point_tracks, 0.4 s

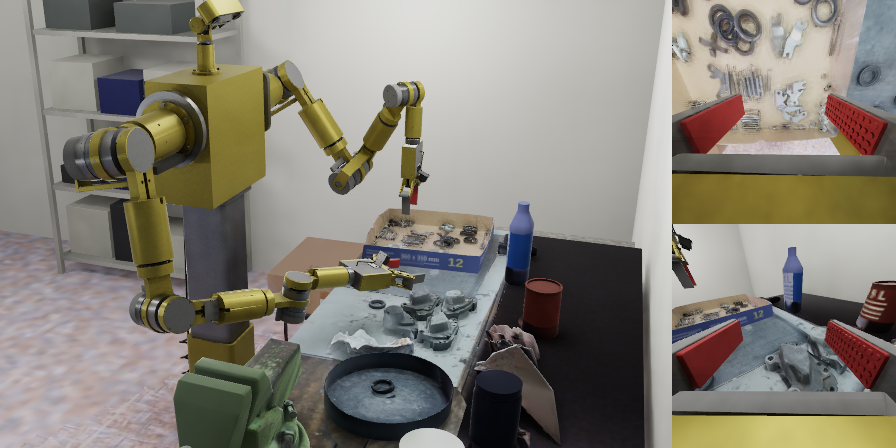R 187 115 1943, 78 -3 62, 59 34 -73, 83. L 216 -43 2296, -1 94 35, -32 33 -89, 83. Camera 879, 0 -94 -34
0: (375.0, 273.6, 1.868)
1: (397.8, 262.4, 1.980)
2: (425.2, 278.4, 1.905)
10: (411.3, 170.1, 2.253)
11: (405.3, 214.8, 2.250)
12: (413.6, 203.9, 2.341)

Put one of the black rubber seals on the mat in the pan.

0: (354.1, 273.5, 1.964)
1: (362.5, 265.7, 2.091)
2: (395.3, 275.1, 2.035)
